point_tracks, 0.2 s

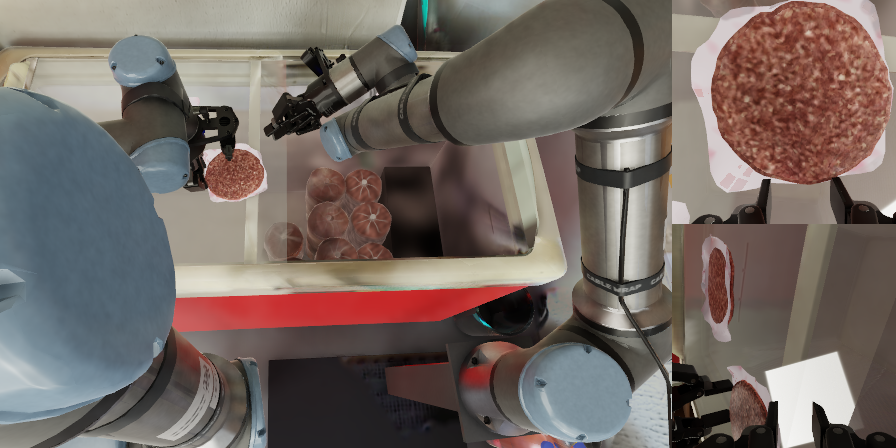R -133 -196 834, -83 45 35, 44 14 89, 26. L -272 -98 788, -7 36 93, 17 92 -34, 45. Camera 722, 7 -35 -93
0: (319.2, 100.7, 0.792)
1: (267.0, 128.1, 0.813)
2: (279.7, 135.6, 0.854)
10: (183.9, 142.5, 0.677)
11: (202.0, 189.7, 0.777)
12: (200.3, 161.5, 0.800)

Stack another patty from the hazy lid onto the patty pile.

0: (319.3, 100.8, 0.792)
1: (267.2, 128.2, 0.813)
2: (279.8, 135.7, 0.854)
10: (190.4, 141.6, 0.677)
11: (207.6, 188.7, 0.778)
12: (205.8, 160.8, 0.800)
